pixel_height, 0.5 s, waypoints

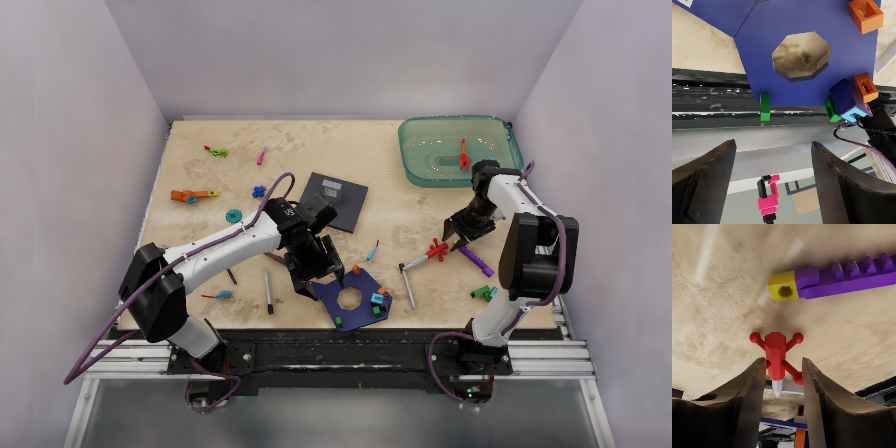R 308 896 442, -4 100 -3, 50 0 -86, 32. L -18 821 289, 30 94 -13, 90 -24 37, 62. Camera 954, 0 87 48, 100 0 0

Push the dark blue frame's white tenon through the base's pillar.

R451242057500501500501 L328295095503490512501
